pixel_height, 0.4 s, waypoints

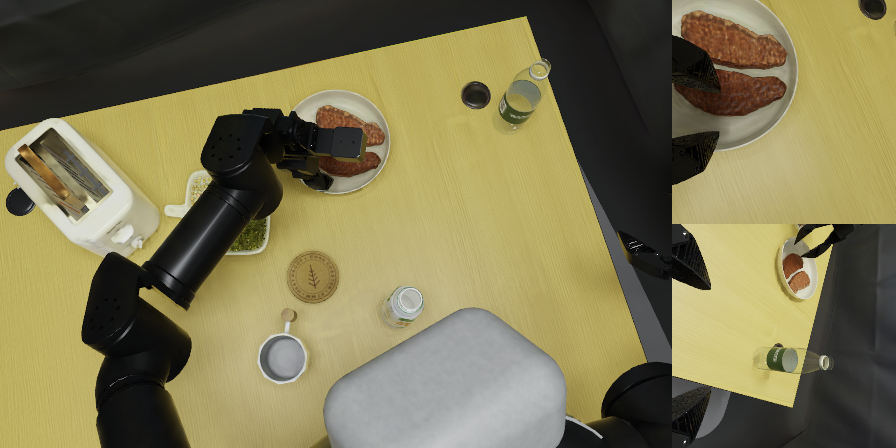R 457 891 230, -49 60 63, 79 0 61, 92. L -9 1064 357, 36 93 7, -15 14 -98, 39. Camera 1127, 0 97 23, 100 0 0

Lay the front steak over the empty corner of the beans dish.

L344158068500498501532
